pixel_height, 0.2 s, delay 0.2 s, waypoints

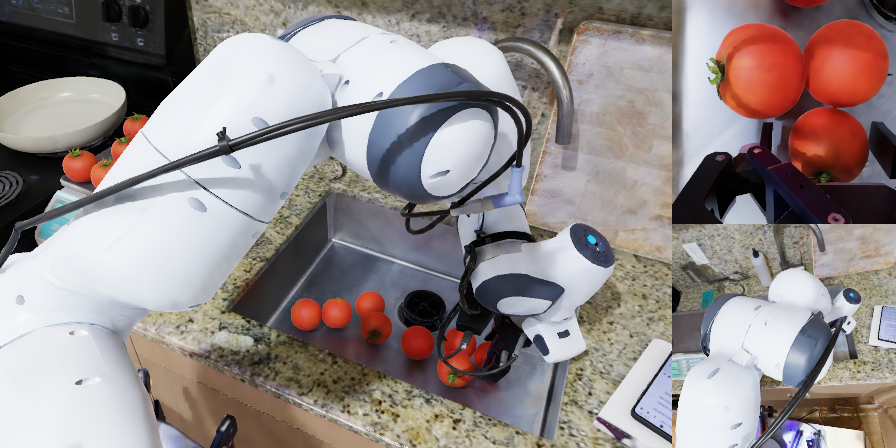R 266 792 597, -19 96 20, 38 -11 92, 71. Camera 825, 0 63 77, 100 0 0

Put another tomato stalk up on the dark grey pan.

R489359025502502498499
